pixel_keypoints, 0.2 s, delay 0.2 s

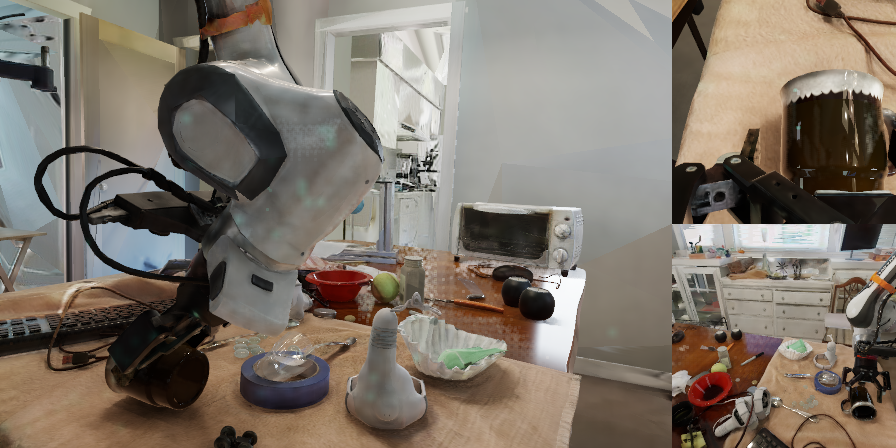R -198 151 476, -64 68 36, 42 -8 90, 84. Camera 262, 4 -99 -10

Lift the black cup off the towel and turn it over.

R400636511293744521369690523
